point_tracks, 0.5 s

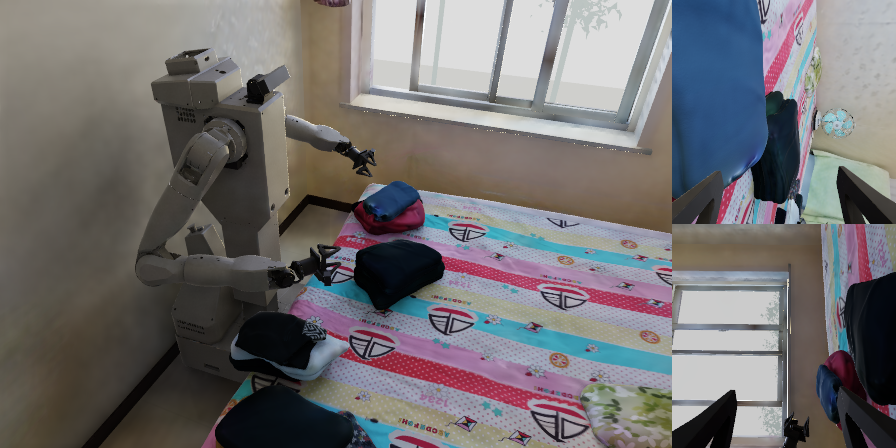R 6 113 1763, 88 -28 39, 1 83 56, 63. L 174 -260 2438, 67 63 -39, 20 -66 -72, 68. Camera 1375, 0 -83 -56
0: (306.6, 267.1, 1.716)
1: (337.5, 247.0, 1.740)
2: (337.8, 265.8, 1.786)
10: (355.2, 155.5, 2.485)
11: (374.6, 163.0, 2.406)
12: (369.9, 176.6, 2.469)

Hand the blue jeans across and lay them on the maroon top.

0: (306.6, 267.1, 1.716)
1: (337.5, 246.9, 1.740)
2: (337.8, 265.7, 1.786)
10: (354.7, 156.0, 2.486)
11: (374.2, 164.0, 2.408)
12: (369.0, 177.6, 2.474)
